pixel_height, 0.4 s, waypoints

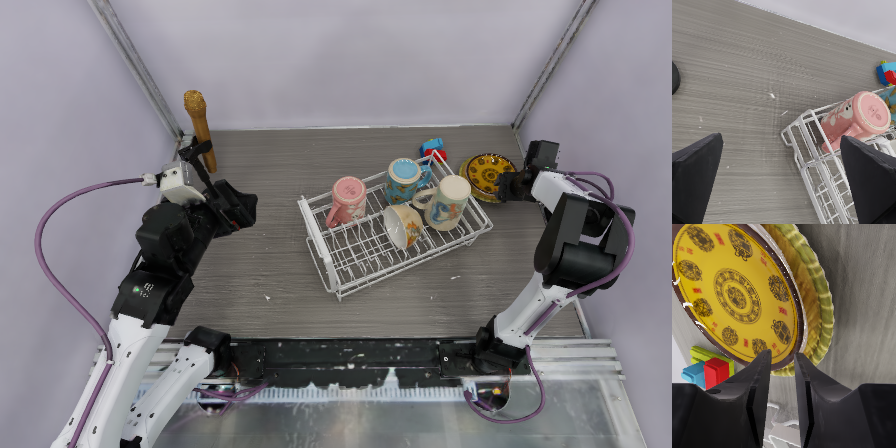R 439 788 556, 24 83 50, -7 53 -85, 19. L -224 568 377, 14 25 96, 92 -39 -3, 89. Camera 856, -2 87 49, 100 2 0

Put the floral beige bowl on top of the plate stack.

R501186104488484491506 L232202288
